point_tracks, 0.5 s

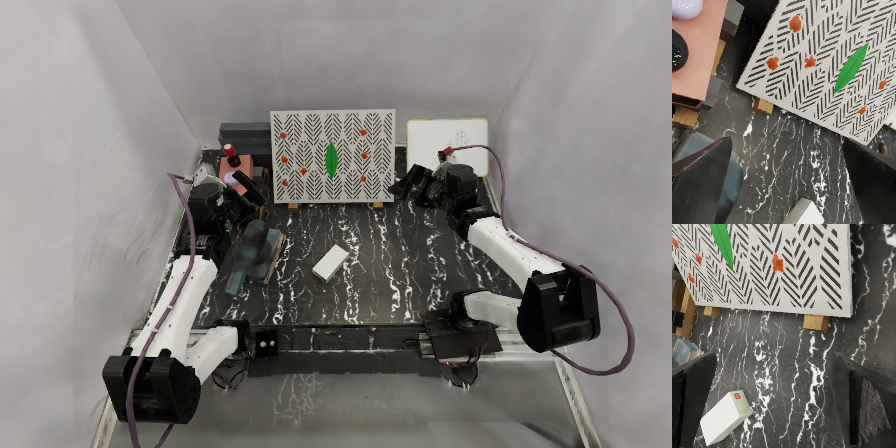R 201 -99 844, -46 -48 75, 81 12 58, 90. L -227 -73 777, 6 -60 80, 77 -48 -42, 90. Camera 852, -2 -52 -86
0: (433.5, 208.0, 0.754)
1: (391.2, 186.5, 0.812)
2: (416.3, 193.7, 0.876)
10: (237.5, 223.4, 0.682)
11: (265.9, 186.1, 0.754)
12: (239.4, 207.2, 0.800)

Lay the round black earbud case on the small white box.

10: (229.6, 214.0, 0.691)
11: (260.1, 187.4, 0.783)
12: (234.8, 203.3, 0.811)
